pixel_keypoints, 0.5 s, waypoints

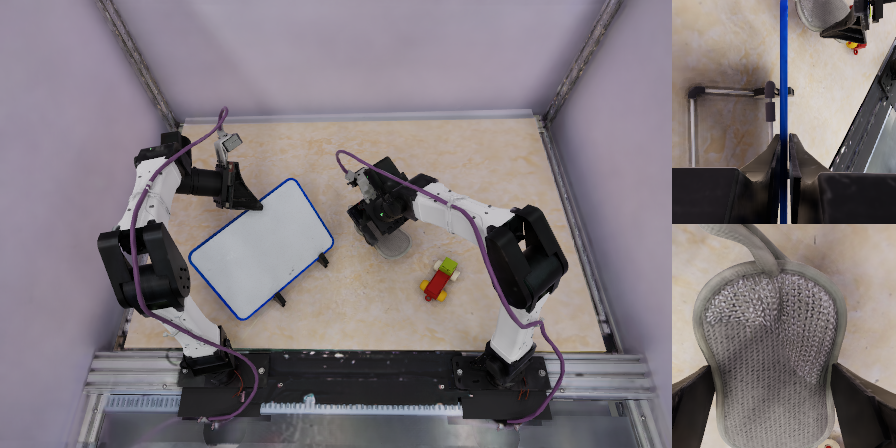R 111 13 1011, -24 16 96, 77 -56 29, 80. L -179 -46 920, 87 5 50, 48 16 -86, 5. Camera 956, -4 -50 -87

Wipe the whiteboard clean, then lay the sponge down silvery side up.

R573501536543529534566501529 L367463500423471503420469497
